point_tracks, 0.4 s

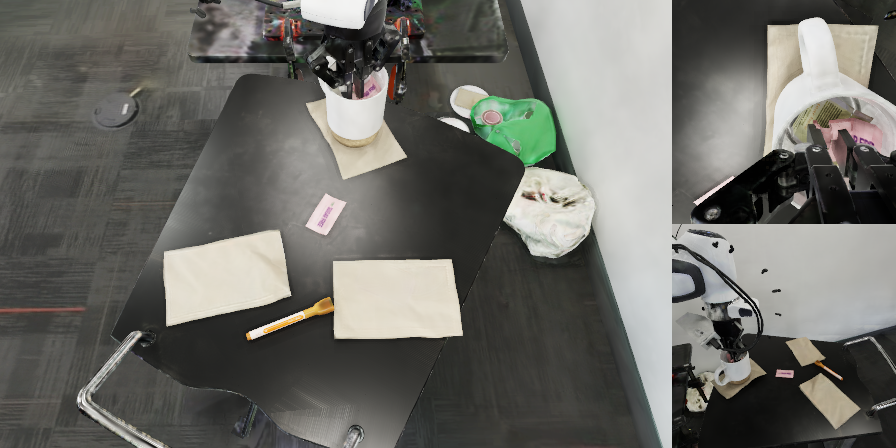R 23 -193 620, 1 45 90, 89 -41 19, 14. Camera 557, -1 -45 -89
0: (354.4, 17.4, 0.513)
1: (341.6, 94.4, 0.617)
2: (362.7, 86.2, 0.623)

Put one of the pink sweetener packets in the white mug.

0: (354.4, 15.5, 0.512)
1: (345.9, 91.4, 0.617)
2: (358.2, 86.6, 0.621)
